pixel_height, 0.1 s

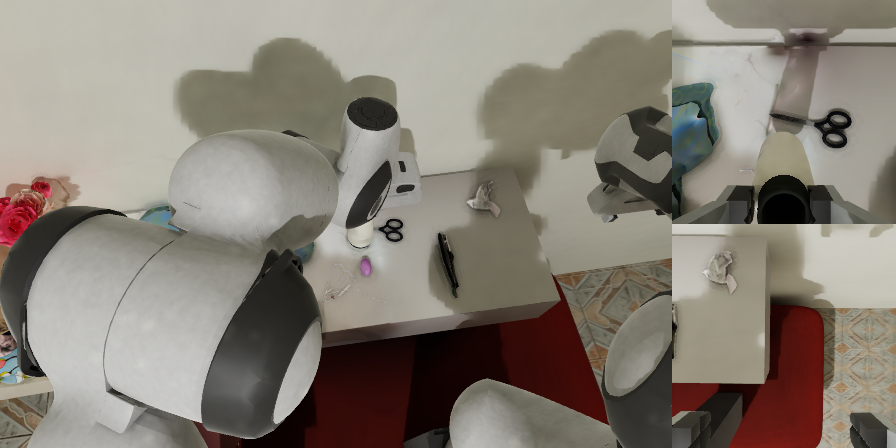R 486 692 374, 0 100 -1, 99 0 14, 78. L 49 800 431, 0 100 -1, 99 0 14, 30. Camera 947, 0 89 45, 100 0 0

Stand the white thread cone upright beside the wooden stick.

R637212254500500500501 L362212149500500500495
